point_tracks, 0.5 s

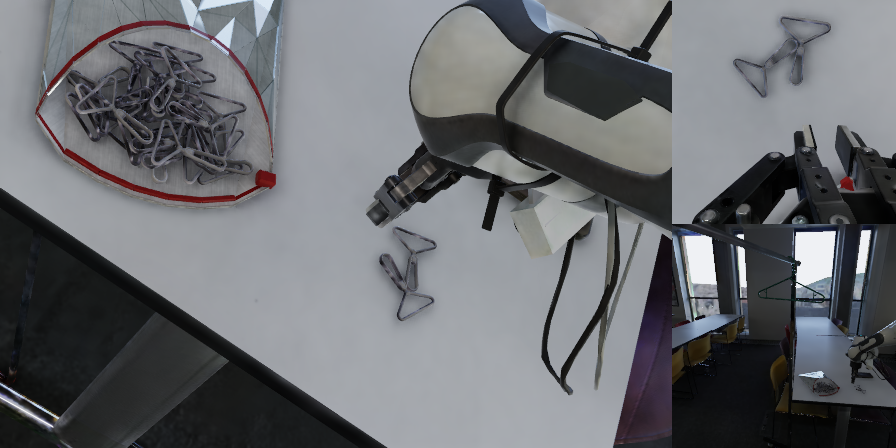R 47 -15 851, -46 43 77, -64 45 -63, 23. Camera 696, 47 -44 -76
0: (472.1, 135.3, 0.758)
1: (406.6, 195.0, 0.864)
2: (375.7, 217.3, 0.837)

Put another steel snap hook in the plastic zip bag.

0: (497.2, 147.7, 0.767)
1: (429.2, 208.2, 0.873)
2: (396.6, 225.3, 0.846)
